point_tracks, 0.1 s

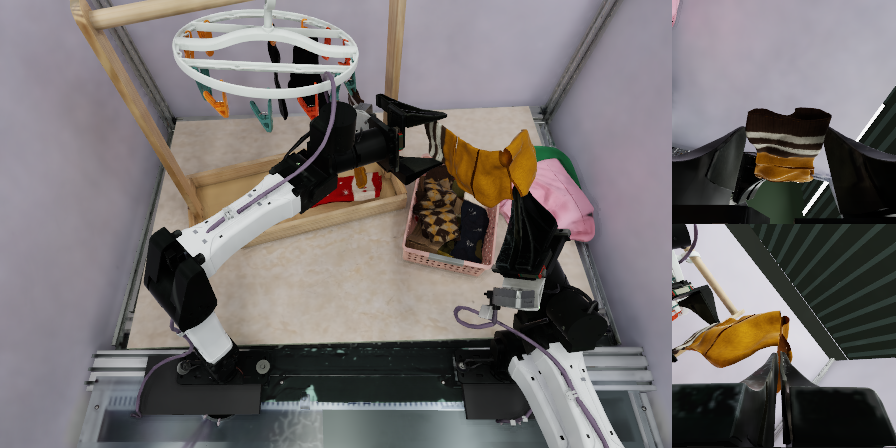R 265 -40 593, -56 -71 -42, 60 0 -80, 4. L 170 -147 706, 91 -32 25, -9 -77 -64, 83. Camera 955, -4 -48 -88
0: (548.1, 252.7, 0.643)
1: (511.7, 196.6, 0.602)
2: (527.4, 195.7, 0.583)
10: (372.4, 157.8, 0.675)
11: (436.4, 110.3, 0.673)
12: (432.7, 164.3, 0.739)

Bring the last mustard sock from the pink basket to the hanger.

0: (548.1, 252.7, 0.643)
1: (512.9, 196.5, 0.601)
2: (526.2, 195.8, 0.585)
10: (375.9, 161.7, 0.666)
11: (434.9, 108.6, 0.670)
12: (433.7, 163.0, 0.736)
